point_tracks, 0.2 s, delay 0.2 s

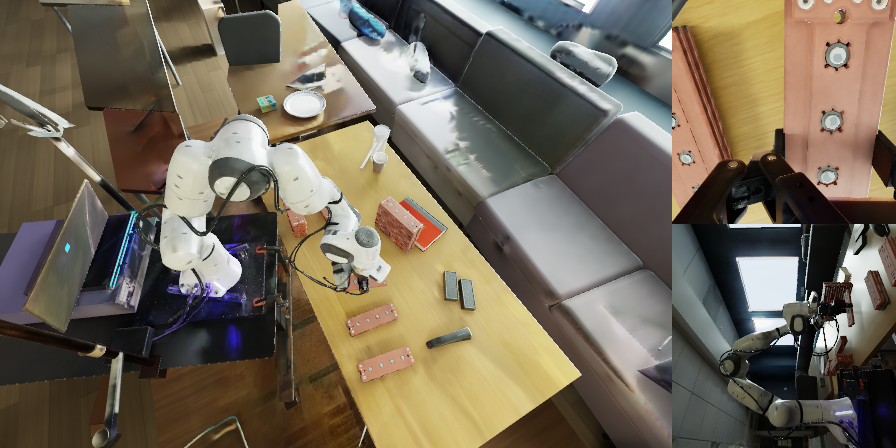R 93 218 1128, 1 53 85, -13 -84 53, 61. Camera 1173, 1 -54 -84
0: (362.5, 268.6, 1.026)
1: (362.4, 291.7, 1.106)
2: (358.7, 271.6, 1.149)

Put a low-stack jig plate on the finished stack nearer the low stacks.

0: (371.9, 289.2, 0.999)
1: (370.4, 305.6, 1.090)
2: (366.4, 295.5, 1.111)
